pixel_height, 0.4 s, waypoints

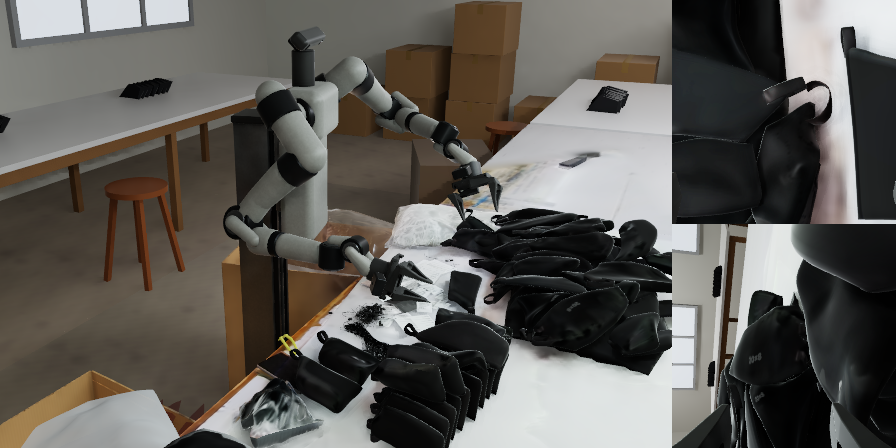R 203 700 1482, 89 23 -38, -28 96 -7, 41. L 380 622 1796, 14 79 -60, -86 40 32, 89. Base. Camera 861, 0 34 94, 100 0 0

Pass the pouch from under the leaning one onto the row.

done
